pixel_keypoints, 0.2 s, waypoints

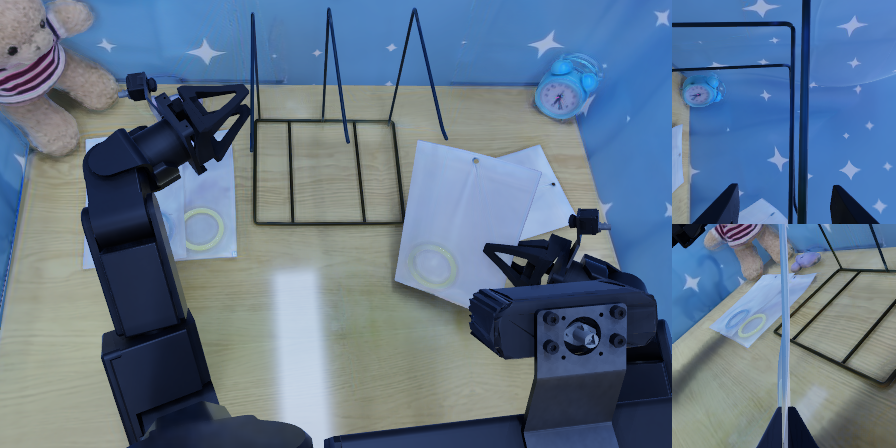R 216 35 715, -88 -38 29, 45 -45 77, 1. L -120 -152 652, 79 -55 28, 8 -35 -93, 41. Camera 810, 9 -41 -91

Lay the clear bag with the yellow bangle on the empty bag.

R747596522660541529662535526 L295409485378306473383359511
